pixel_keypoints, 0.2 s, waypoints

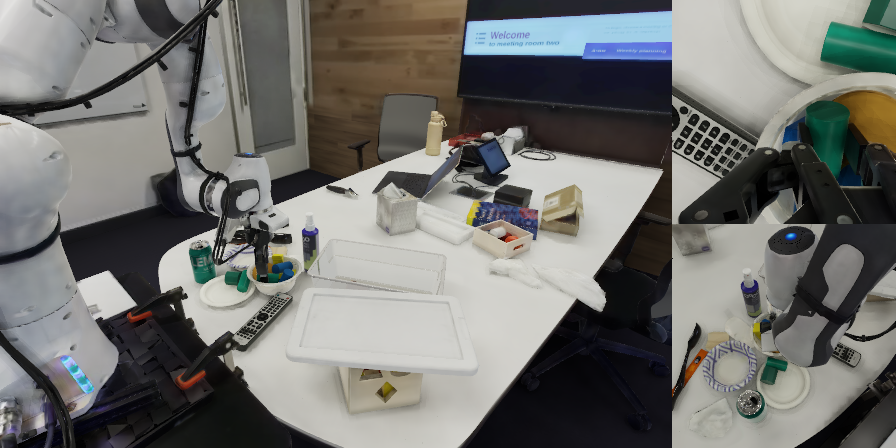R -200 144 1020, 1 90 44, -14 -44 89, 29. Camera 635, -1 -90 -44

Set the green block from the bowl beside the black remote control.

R423503482427565495428559470
